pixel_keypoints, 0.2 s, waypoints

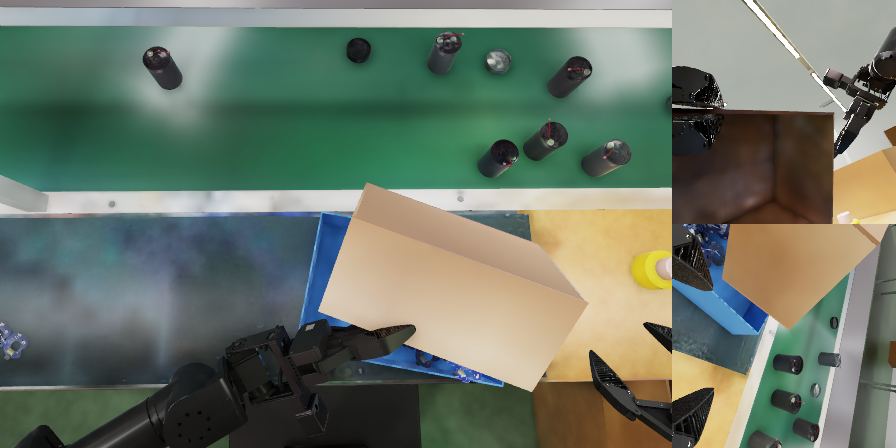R 424 168 620, -33 -61 72, 91 -41 7, 92. L 96 142 553, 91 -31 -27, 16 -32 93, 4. Camera 865, 2 -21 -98

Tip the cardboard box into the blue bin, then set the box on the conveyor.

L491680470572639484573649489
